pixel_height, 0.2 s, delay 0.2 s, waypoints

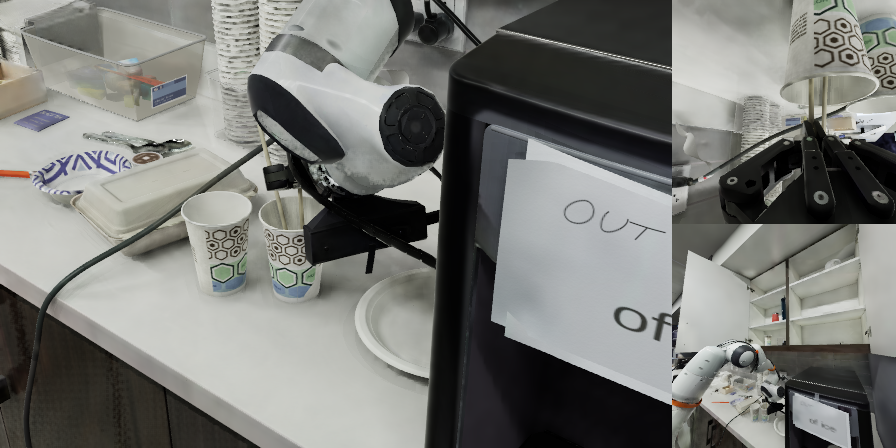R -44 485 957, -31 54 78, -93 -1 -37, 5. Camera 636, 0 50 87, 100 0 0

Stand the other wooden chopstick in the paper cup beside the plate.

R301182146501500500496
